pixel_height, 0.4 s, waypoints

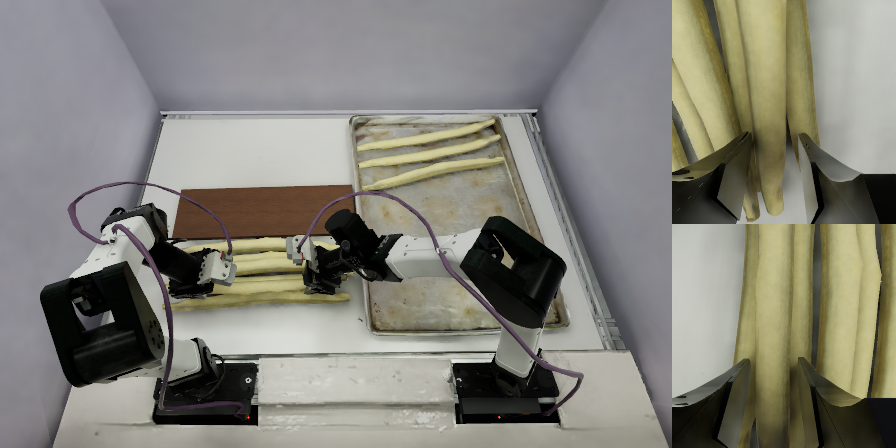R -63 813 315, -83 56 -9, -11 -1 99, 39. L -284 805 301, 48 88 -2, -3 -1 -100, 38. Camera 859, 1 87 50, 100 -1 0

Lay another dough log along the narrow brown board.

R306282046500500500499 L207287042501501500499
